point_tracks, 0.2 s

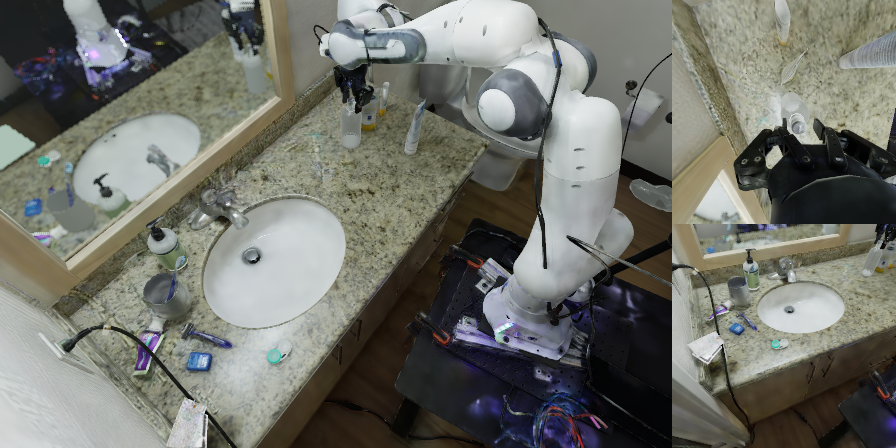R 47 -346 1184, 0 54 84, 64 65 -42, 52. Camera 974, 0 -53 -85
0: (353.8, 68.7, 1.083)
1: (344.1, 98.0, 1.199)
2: (360.5, 111.0, 1.169)

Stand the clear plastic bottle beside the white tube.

0: (354.7, 56.8, 1.053)
1: (344.8, 87.9, 1.169)
2: (361.7, 101.1, 1.139)
